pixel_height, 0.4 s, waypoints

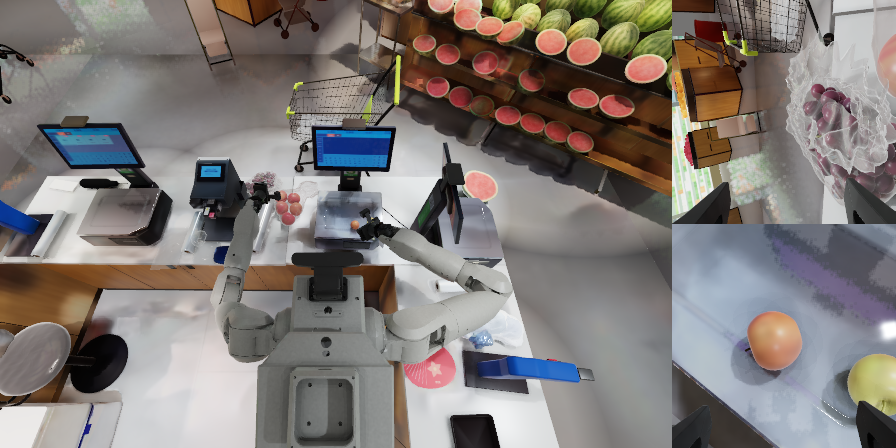R 130 1236 659, -38 75 54, 82 0 57, 75. L -387 1253 916, 9 46 88, -2 89 -46, 59. Camera 1471, -1 88 48, 100 1 0

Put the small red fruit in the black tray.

R355225179500500500501 L266187218500500500501
